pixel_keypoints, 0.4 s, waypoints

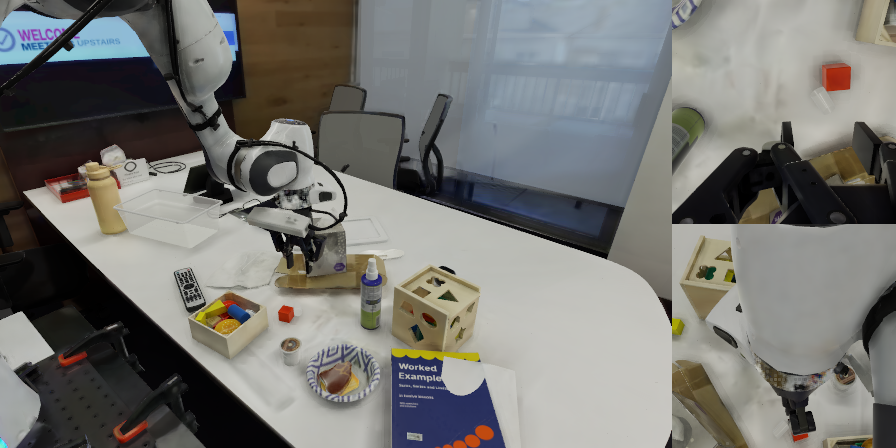R -87 102 939, 1 89 45, -90 -19 39, 48. Camera 669, -1 -90 -44

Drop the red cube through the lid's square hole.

R446549553460614553439607545
